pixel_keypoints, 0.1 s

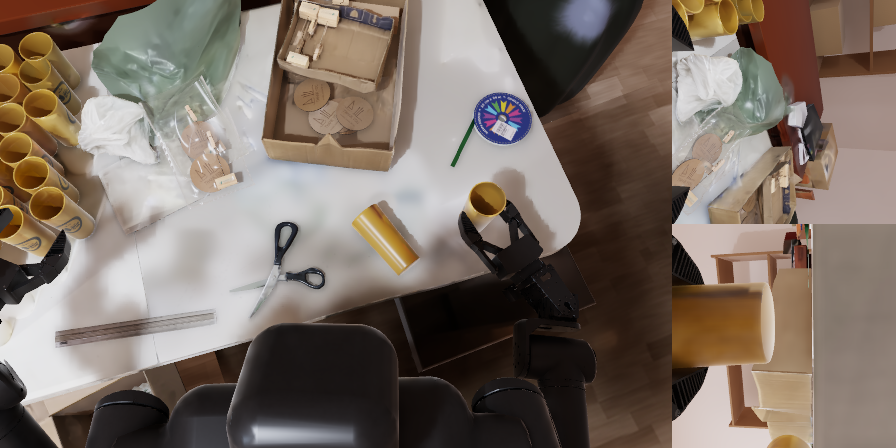R 263 -33 1102, -55 -80 25, -84 52 -16, 57. L -466 -13 934, 34 -79 52, 93 35 -9, 94. Camera 1138, 0 -30 -95

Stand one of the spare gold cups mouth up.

R676556499649465498619496499
